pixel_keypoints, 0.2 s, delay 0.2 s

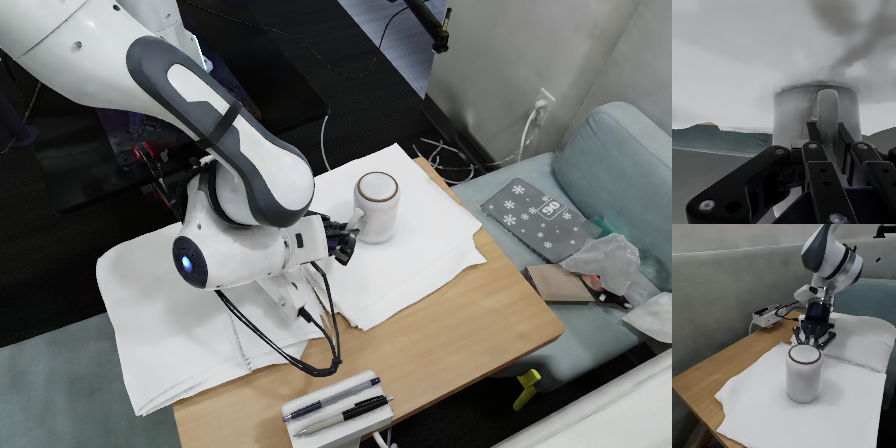R 25 14 822, 61 -9 79, -67 -59 45, 15. Camera 717, 0 -61 -79

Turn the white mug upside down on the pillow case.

R473529500526532492505503506
